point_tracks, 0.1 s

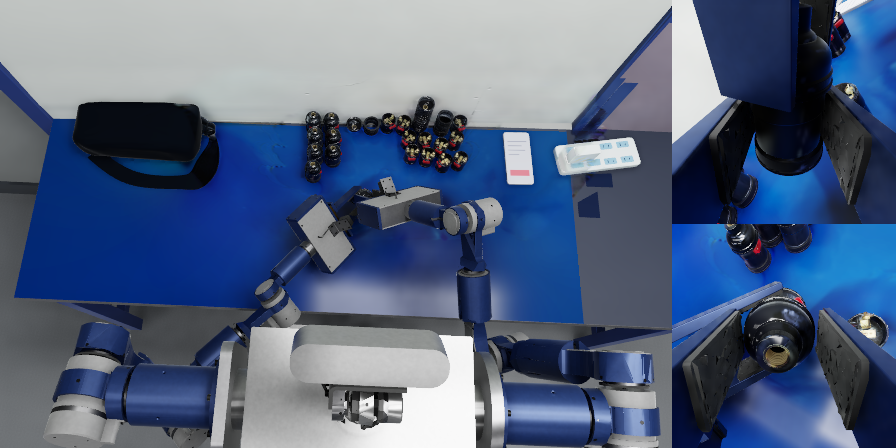R 70 -57 1249, -46 -17 87, 88 -26 41, 40. L 52 -60 1277, 64 -64 43, 49 77 41, 35. Camera 1297, 1 -30 -95
0: (397.3, 205.9, 1.144)
1: (355.9, 201.4, 1.237)
2: (378.9, 195.1, 1.261)
10: (324.8, 231.8, 1.225)
11: (364.7, 207.2, 1.289)
12: (353.2, 188.2, 1.266)

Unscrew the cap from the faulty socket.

0: (396.8, 205.8, 1.143)
1: (363.7, 199.9, 1.245)
2: (371.0, 196.2, 1.252)
10: (324.8, 231.4, 1.225)
11: (361.0, 200.8, 1.281)
12: (356.9, 193.9, 1.272)
